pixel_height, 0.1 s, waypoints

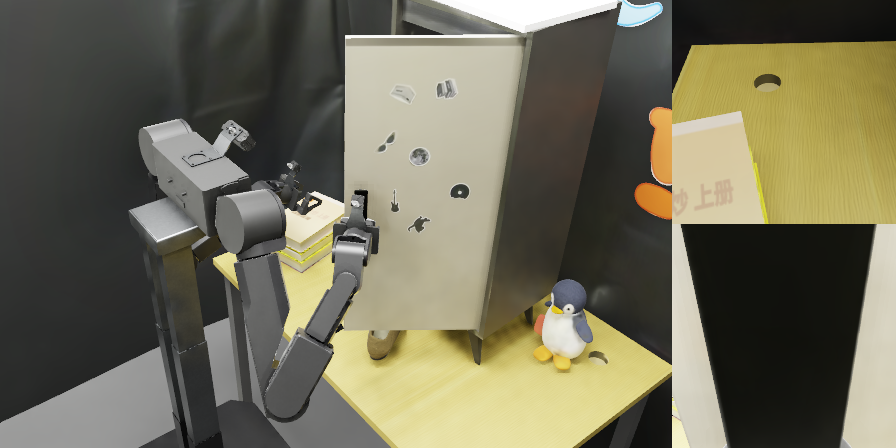R 57 890 1307, 16 17 97, 99 1 -16, 30. L -82 1114 1787, 74 37 56, 59 2 -81, 99. Camera 1394, 0 56 83, 100 0 0

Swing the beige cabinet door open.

R365231503499496500479 L309195280500500500499
